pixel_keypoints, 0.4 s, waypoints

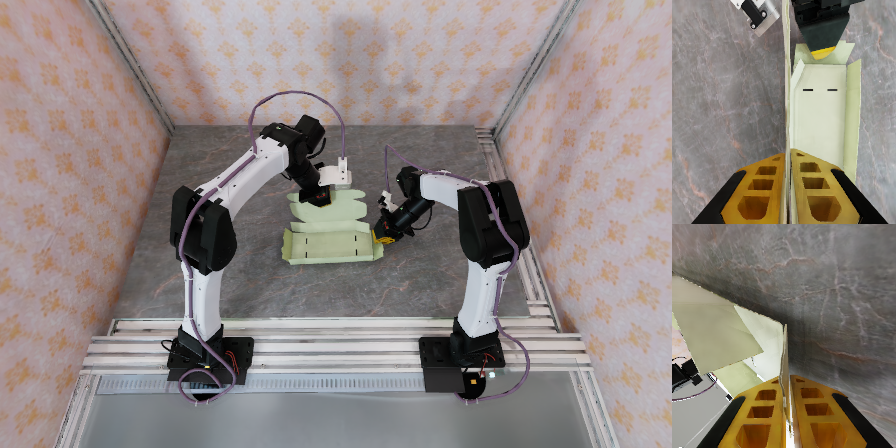R 119 46 914, -58 61 55, 80 28 53, 1. L -22 -62 843, 45 47 76, 1 84 -54, 1. Camera 851, 0 -49 -87

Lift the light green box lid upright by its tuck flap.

R572486496540525497543526492 L465426488490472487490466482
